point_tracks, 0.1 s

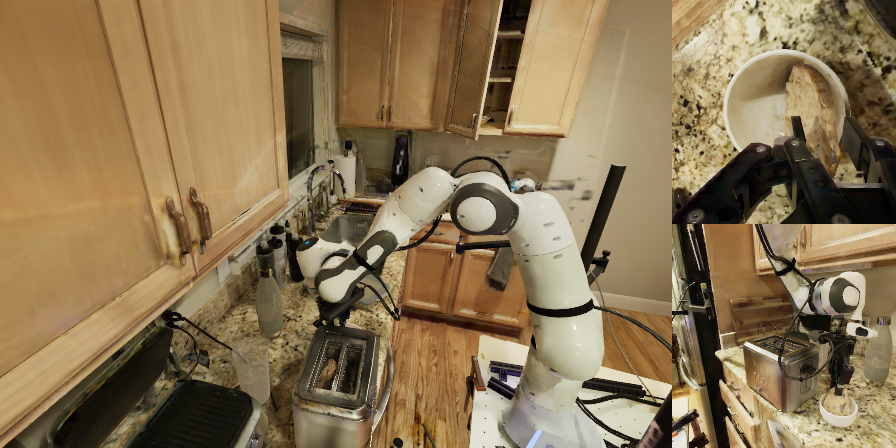R 10 352 1046, 26 87 42, -76 46 -47, 35. Camera 848, 0 -90 -43
0: (328.9, 304.3, 0.995)
1: (345.2, 327.3, 1.059)
2: (332.5, 337.7, 1.033)

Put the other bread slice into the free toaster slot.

0: (329.9, 303.7, 0.997)
1: (346.3, 326.7, 1.061)
2: (333.5, 337.2, 1.034)
